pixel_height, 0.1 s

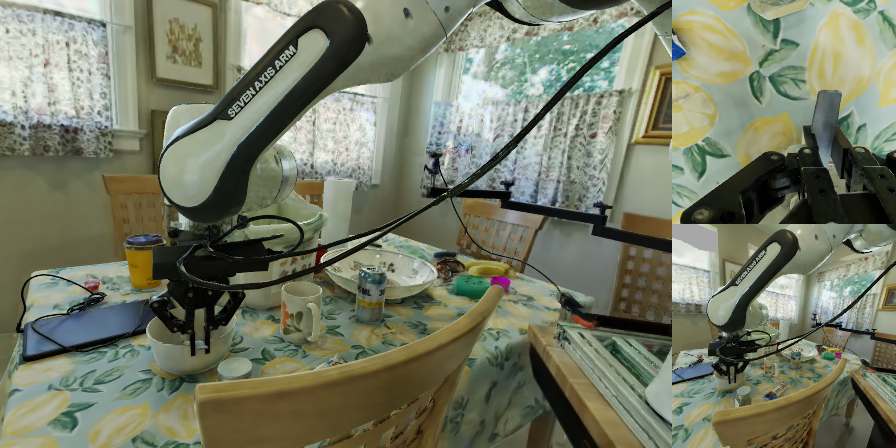R -184 306 487, 0 100 0, -90 0 -44, 16. Camera 384, 2 21 98, 100 -7 0

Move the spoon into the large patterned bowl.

R201343081500500500484
